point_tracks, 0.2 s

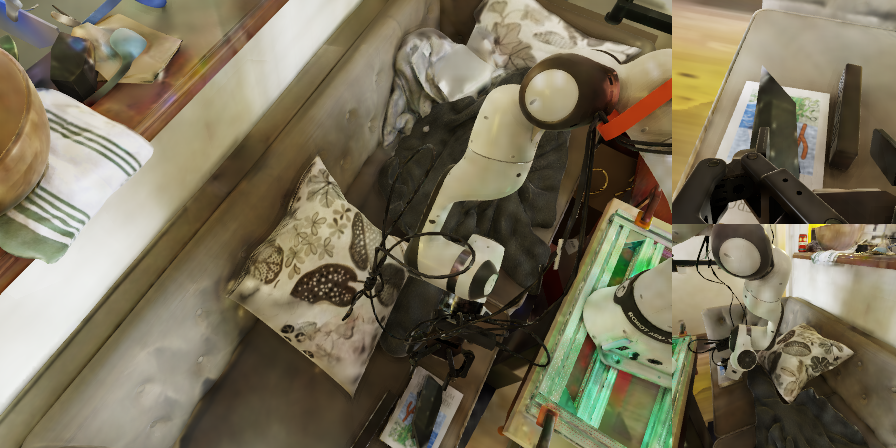R 207 355 1012, -36 93 12, -92 -37 10, 75. Camera 1188, 0 -45 -89
0: (448.1, 333.4, 0.998)
1: (447.5, 389.6, 1.007)
2: (407.6, 372.5, 1.017)

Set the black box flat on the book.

0: (449.8, 315.9, 0.947)
1: (450.1, 375.3, 0.956)
2: (408.0, 358.0, 0.967)
